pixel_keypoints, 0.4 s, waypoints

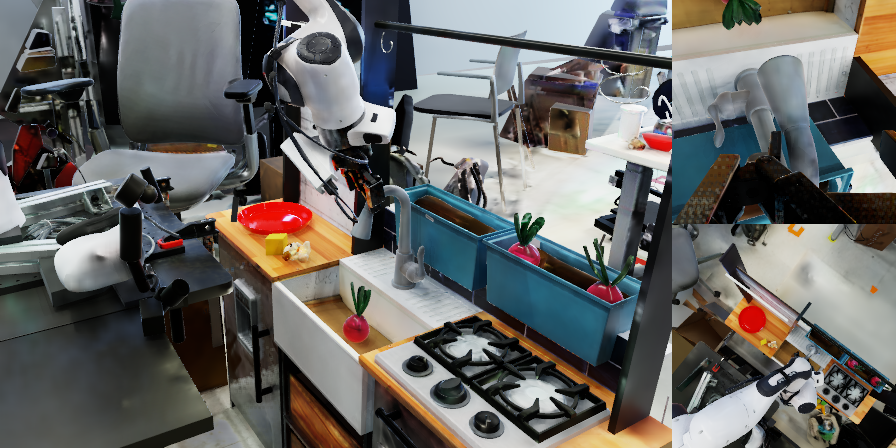R 53 -48 1221, 23 62 75, -51 -58 64, 72. Camera 735, 0 -92 -39

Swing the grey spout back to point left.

R517399500542480503527455489
